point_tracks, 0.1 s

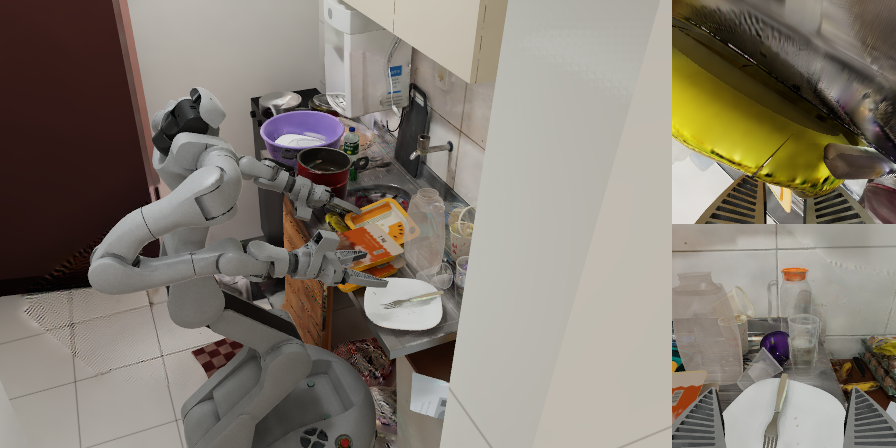R 100 120 1684, 86 10 50, 38 53 -76, 119. L 66 -41 2199, 90 36 25, -32 14 94, 36. Camera 1234, 0 -83 -56
0: (334.9, 266.1, 1.624)
1: (363.0, 254.2, 1.736)
2: (384.9, 284.8, 1.631)
10: (324.0, 199.6, 2.169)
11: (352.3, 213.7, 2.225)
12: (357.9, 211.0, 2.172)

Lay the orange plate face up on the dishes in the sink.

10: (326.0, 200.3, 2.172)
11: (354.2, 214.3, 2.229)
12: (359.8, 211.8, 2.176)
